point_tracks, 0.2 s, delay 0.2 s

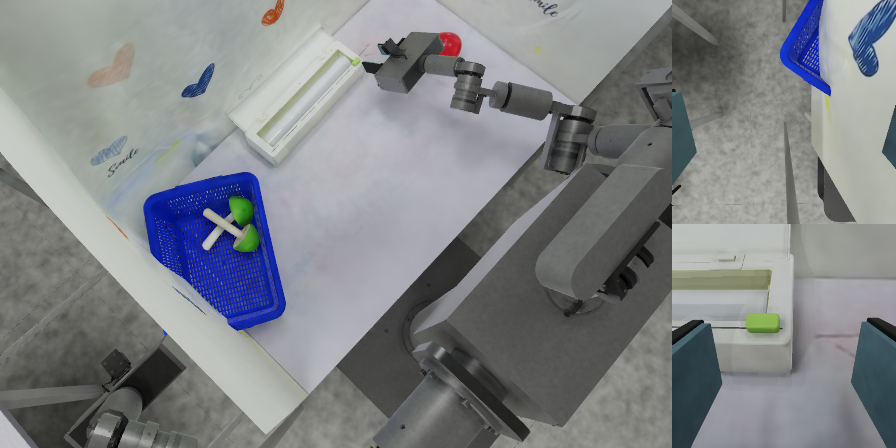R 98 -406 1275, -66 -30 69, 60 -76 25, 55. L -284 220 773, -21 4 98, 70 -69 18, 82. Camera 1234, 0 -27 -96
0: (413.4, 62.4, 1.192)
1: (367.1, 68.9, 1.266)
2: (385.1, 48.0, 1.285)
10: (130.8, 395.1, 0.656)
11: (171.0, 347.3, 0.782)
12: (118.1, 398.2, 0.764)

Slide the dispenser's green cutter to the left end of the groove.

0: (410.0, 61.7, 1.194)
1: (364.0, 68.3, 1.268)
2: (382.1, 47.8, 1.287)
10: (130.7, 395.4, 0.655)
11: (170.9, 347.5, 0.782)
12: (118.1, 398.3, 0.764)
